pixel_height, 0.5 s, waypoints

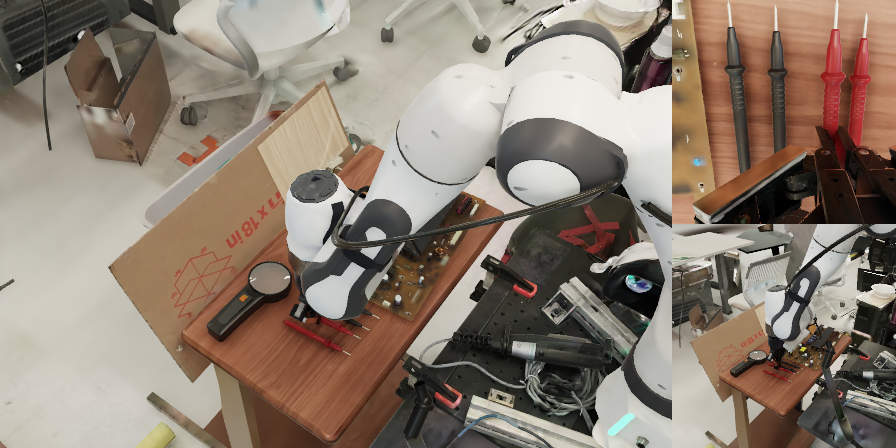R -32 1128 699, 0 100 -1, -51 -1 -86, 9. Camera 1165, 0 78 63, 100 0 0

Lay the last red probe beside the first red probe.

R317317019501498500491
